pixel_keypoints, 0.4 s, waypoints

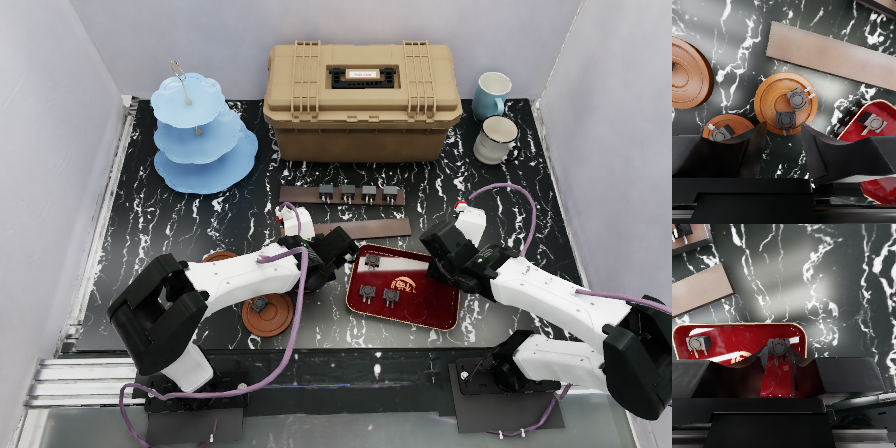R 233 95 976, 10 -13 99, 97 22 -7, 31. L -67 105 972, -19 -9 98, 95 -28 16, 54. Camera 946, 0 -49 -87

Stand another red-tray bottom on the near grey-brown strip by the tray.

R611567478593543480611548481 L480594515488569514453587512
